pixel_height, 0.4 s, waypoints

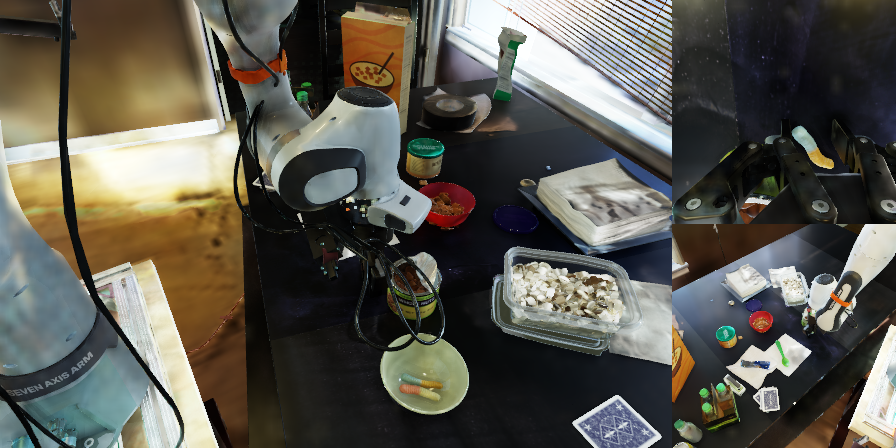R 45 540 482, 4 100 1, -23 0 97, 39. Camera 553, -2 64 77, 100 3 0

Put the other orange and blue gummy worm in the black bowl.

R370281016500500500501
